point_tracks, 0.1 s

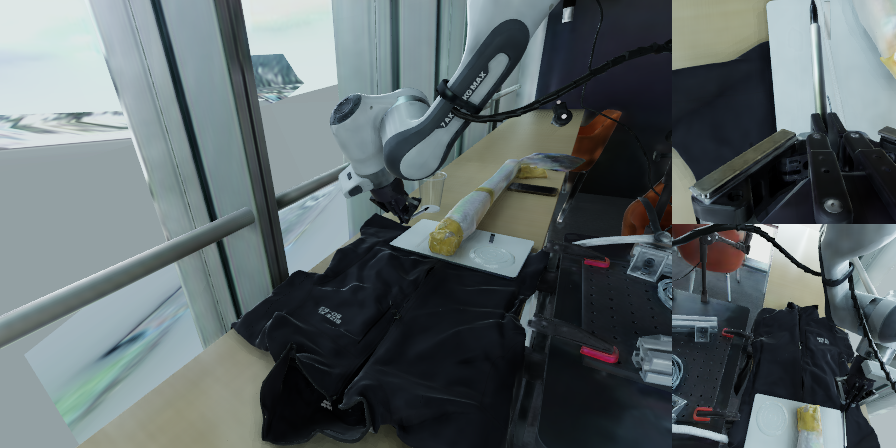R 170 -15 812, 46 54 70, 73 22 -65, 9. Camera 443, -8 -90 -42
0: (387.6, 188.1, 0.728)
1: (399.6, 216.8, 0.821)
2: (409.6, 219.2, 0.803)

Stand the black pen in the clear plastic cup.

0: (387.0, 189.3, 0.732)
1: (400.4, 217.7, 0.823)
2: (407.3, 219.4, 0.810)
